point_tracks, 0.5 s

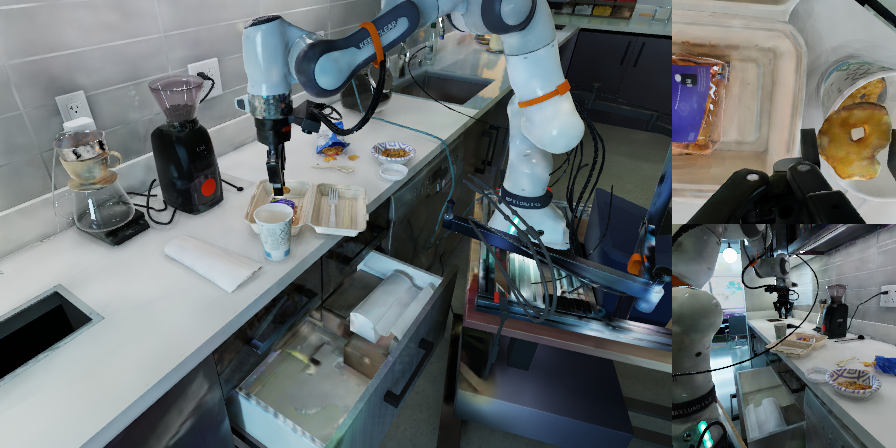R -129 -85 966, 1 84 54, 2 54 -84, 37. Camera 630, 0 -83 -56
0: (274.4, 136.4, 0.901)
1: (280.4, 181.0, 0.990)
2: (278.1, 192.7, 0.942)

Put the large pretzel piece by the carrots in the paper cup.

0: (266.8, 144.7, 0.876)
1: (274.1, 189.7, 0.965)
2: (271.3, 202.1, 0.917)
